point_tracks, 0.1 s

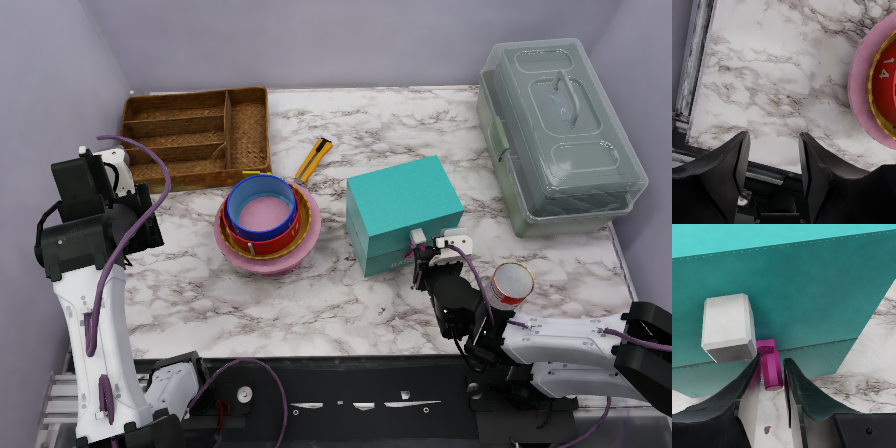R 169 50 932, -16 -78 61, 99 -13 9, 18. L -330 17 797, -18 -17 97, 96 -25 13, 39. Camera 956, -1 -48 -88
0: (441.1, 303.9, 0.858)
1: (413.8, 250.9, 0.930)
2: (432.6, 248.4, 0.933)
10: (118.9, 250.0, 0.681)
11: (155.6, 229.8, 0.801)
12: (119.9, 238.8, 0.793)

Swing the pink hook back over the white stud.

0: (440.1, 305.6, 0.858)
1: (410.5, 253.4, 0.929)
2: (430.0, 250.2, 0.934)
10: (118.8, 250.0, 0.681)
11: (155.7, 229.6, 0.801)
12: (119.5, 238.8, 0.793)
